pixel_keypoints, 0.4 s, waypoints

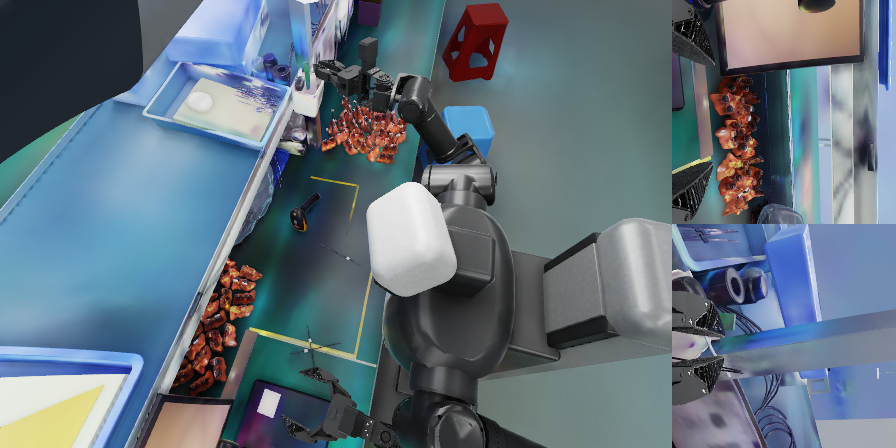R -54 -490 1023, -71 -55 45, 70 -55 44, 19. L -114 403 795, -90 -18 40, 37 -81 46, 92. Camera 1109, 0 -47 -88

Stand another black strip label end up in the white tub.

R511279491477263489488254493
